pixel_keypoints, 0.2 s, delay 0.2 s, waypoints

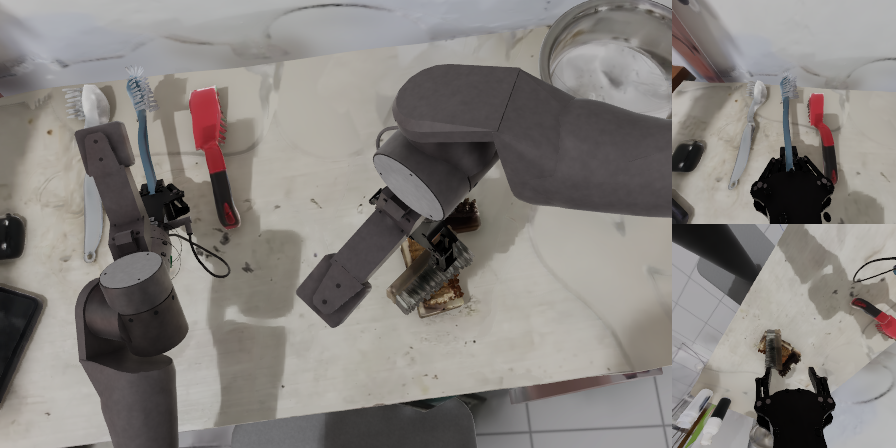R 81 11 718, 3 26 97, -70 -68 20, 68. L -234 -44 853, -17 -48 86, 97 -26 4, 12. Camera 850, -3 -31 -95

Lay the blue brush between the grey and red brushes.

R593508508609590507553512506 L309515500323444499309451500
